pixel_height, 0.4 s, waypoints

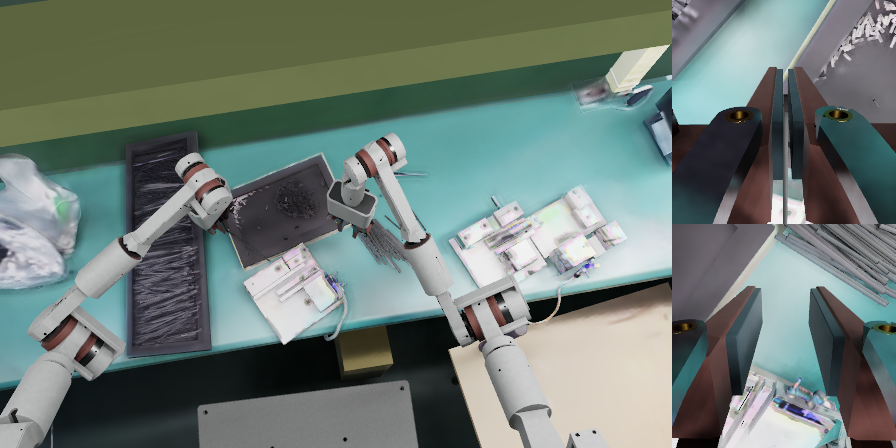R 35 1261 385, 0 100 0, 90 0 -44, 25. L -226 1268 392, 0 100 -1, 58 0 82, 2. Camera 1342, 1 95 30, 100 -1 0

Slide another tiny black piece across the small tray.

R312217054500441499501 L173218063499519500499
